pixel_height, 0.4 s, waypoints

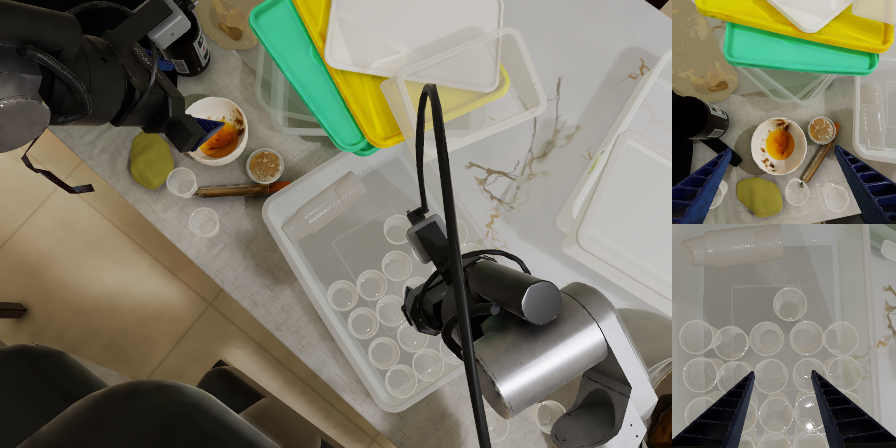R 124 737 97, -22 90 37, 86 0 52, 59. L -179 643 317, 44 82 36, 64 -1 -77, 103. Camera 821, 0 97 23, 100 0 0

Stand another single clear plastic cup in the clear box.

R485394084510509506501
